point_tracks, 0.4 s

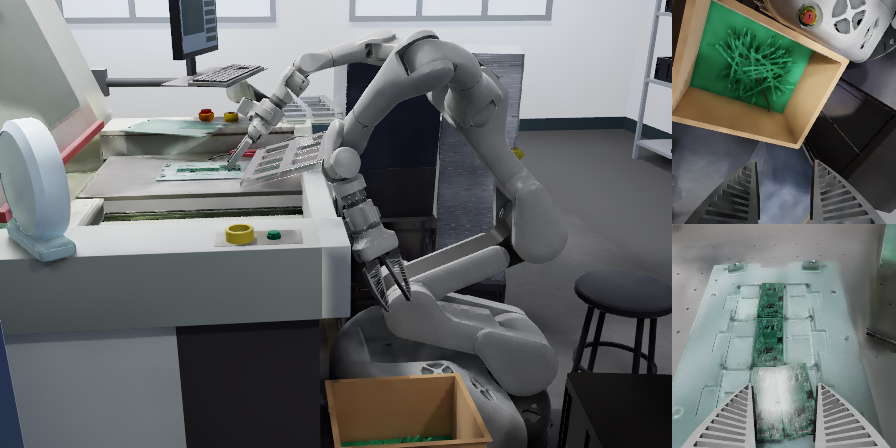R -345 -204 2236, -62 76 18, -11 -31 95, 56. L 139 174 1550, 39 92 8, 83 -39 39, 50. Camera 599, 0 -94 -34
0: (253.3, 133.5, 2.215)
1: (231.1, 164.7, 2.200)
2: (232.0, 159.6, 2.272)
10: (376.6, 252.3, 1.540)
11: (408.9, 293.7, 1.563)
12: (384.5, 306.9, 1.536)

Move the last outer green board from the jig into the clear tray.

0: (253.2, 133.5, 2.217)
1: (231.0, 164.1, 2.209)
2: (231.7, 160.1, 2.266)
